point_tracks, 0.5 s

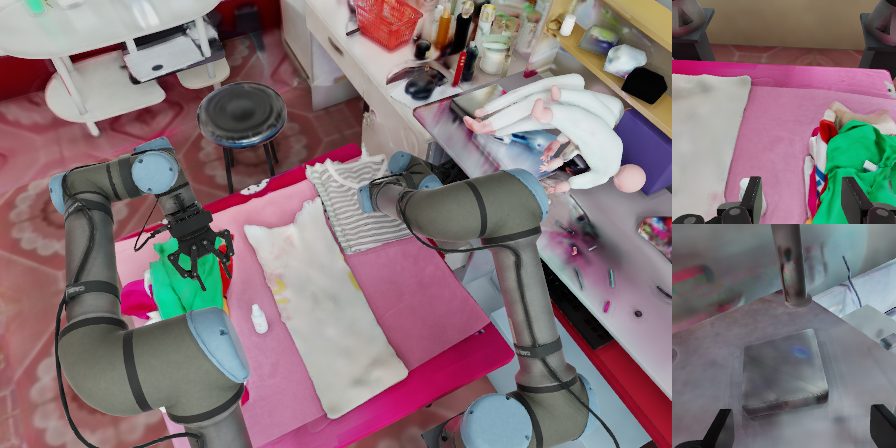R 433 -82 1613, 85 28 45, -4 88 -48, 88. L -262 124 1150, 36 90 22, -86 42 -29, 55. Camera 1469, 0 -58 -81
0: (447.9, 184.6, 1.559)
1: (475.9, 182.3, 1.639)
2: (479.0, 212.3, 1.588)
10: (192.6, 231.2, 1.124)
11: (199.8, 288.6, 1.139)
12: (231.8, 273.1, 1.161)

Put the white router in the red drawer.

0: (456.1, 180.2, 1.584)
1: (485.1, 181.1, 1.658)
2: (488.5, 208.2, 1.596)
10: (192.7, 231.2, 1.124)
11: (200.0, 288.6, 1.140)
12: (231.8, 273.2, 1.161)
